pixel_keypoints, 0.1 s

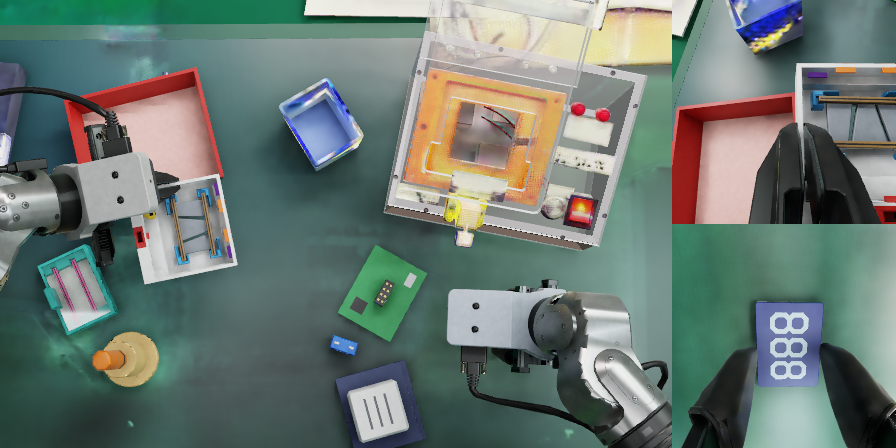R 163 103 843, -27 14 95, 6 -99 16, 36. L -155 -36 778, 68 -17 72, 20 98 4, 3. Camera 859, 1 -15 -99

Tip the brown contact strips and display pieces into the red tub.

R725650500661693500663615500 L160422454284370458276340454
